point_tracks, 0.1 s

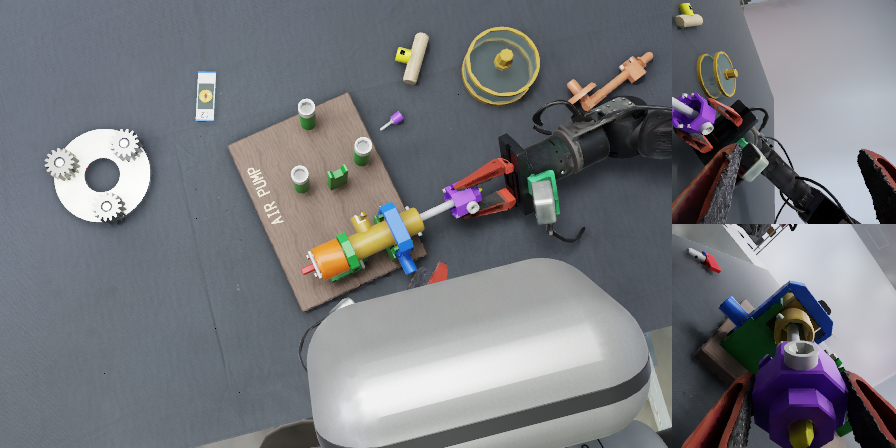R 174 -37 981, -91 41 -7, -27 -70 -66, 43. L 108 59 829, 35 -92 20, 18 -15 -97, 61. Camera 1037, 0 -17 -98
0: (547.2, 159.3, 0.990)
1: (470.5, 212.8, 1.001)
2: (463.4, 178.4, 0.960)
10: (397.4, 379.3, 0.805)
11: (444.2, 273.7, 0.790)
12: (422.2, 279.5, 0.868)

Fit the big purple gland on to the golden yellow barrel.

0: (538.5, 162.7, 0.987)
1: (459.8, 206.0, 0.985)
2: (457.3, 195.1, 0.971)
10: (397.5, 379.3, 0.805)
11: (444.4, 273.7, 0.789)
12: (422.1, 279.6, 0.869)
